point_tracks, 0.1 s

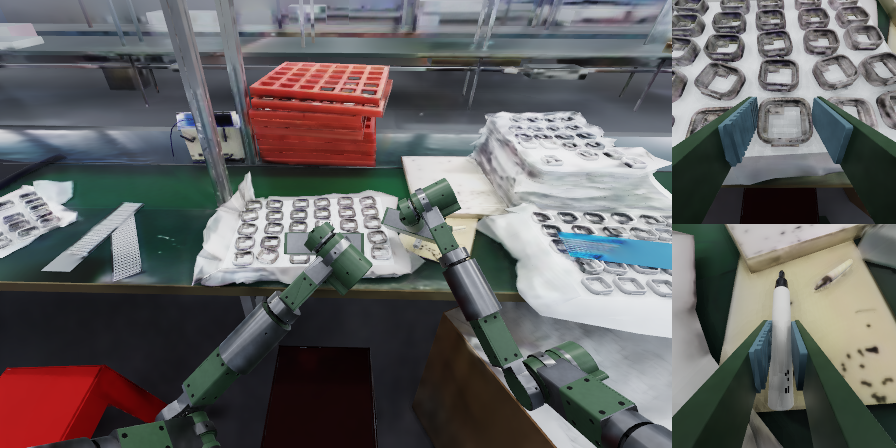R 230 29 864, 34 18 92, 88 30 -38, 16. L -21 58 764, 1 13 99, 100 1 -1, 49. Base. Head 0 38. Camera 581, 0 -79 -61
0: (416.7, 227.1, 0.754)
1: (414.7, 232.8, 0.871)
2: (427.9, 237.0, 0.857)
10: (324.7, 244.6, 0.645)
11: (341.5, 248.3, 0.764)
12: (312.7, 248.0, 0.765)
base: (0.000, 0.000, 0.000)
head: (0.000, 0.663)

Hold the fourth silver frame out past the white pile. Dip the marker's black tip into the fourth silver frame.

0: (416.3, 228.0, 0.757)
1: (417.3, 234.5, 0.872)
2: (424.5, 236.8, 0.865)
10: (323.6, 244.9, 0.651)
11: (331.4, 248.4, 0.770)
12: (320.3, 248.2, 0.770)
head: (0.000, 0.662)
